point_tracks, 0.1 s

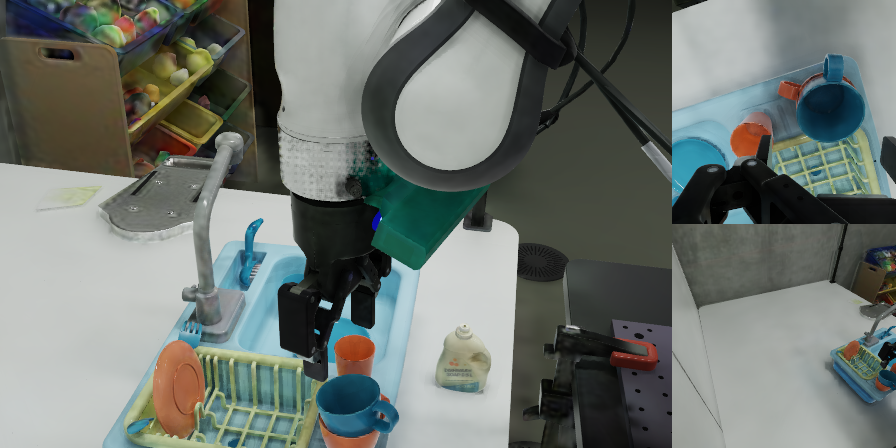R 4 110 660, 2 86 50, -51 44 -74, 80. Camera 640, 0 -86 -51
0: (338.8, 231.2, 0.599)
1: (368.0, 317.9, 0.697)
2: (310.9, 381.5, 0.623)

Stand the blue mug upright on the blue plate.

0: (348.0, 231.4, 0.589)
1: (380.7, 320.1, 0.684)
2: (322.9, 385.7, 0.611)
